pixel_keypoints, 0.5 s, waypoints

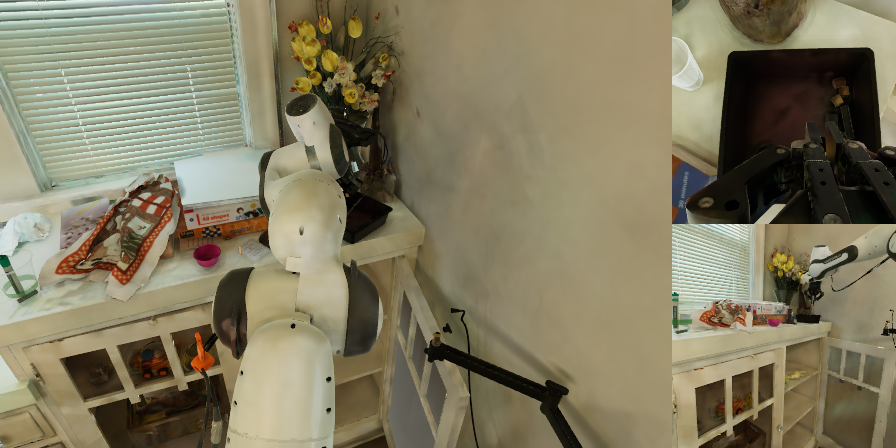R 36 -88 1139, 30 43 85, 73 47 -50, 11. Camera 718, 0 -82 -58

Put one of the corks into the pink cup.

R420434442437471444443475449
